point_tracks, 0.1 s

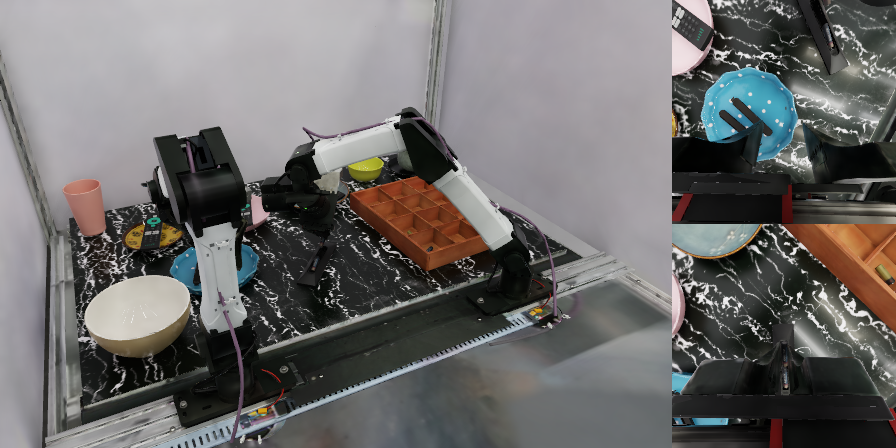R -28 19 1230, 21 24 95, 96 15 -25, 9. L -229 70 1111, 49 34 80, 74 33 -59, 62. Camera 705, 0 -86 -51
0: (311.2, 219.0, 1.117)
1: (318.3, 230.9, 1.234)
2: (330.1, 232.8, 1.227)
10: (188.9, 238.5, 1.015)
11: (241.1, 263.8, 1.087)
12: (217.6, 249.8, 1.135)

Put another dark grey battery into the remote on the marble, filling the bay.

0: (311.0, 222.4, 1.117)
1: (319.9, 231.5, 1.235)
2: (328.0, 232.7, 1.230)
10: (188.9, 238.5, 1.015)
11: (241.2, 263.8, 1.087)
12: (217.5, 249.8, 1.136)
